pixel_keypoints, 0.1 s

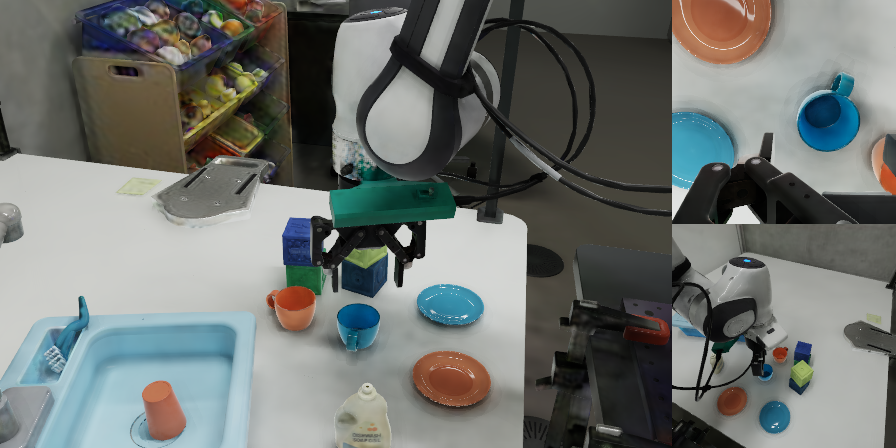R 40 81 813, 0 87 49, -99 7 -12, 81. Camera 569, 0 -87 -50

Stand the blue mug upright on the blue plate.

R523506528556616526486624527
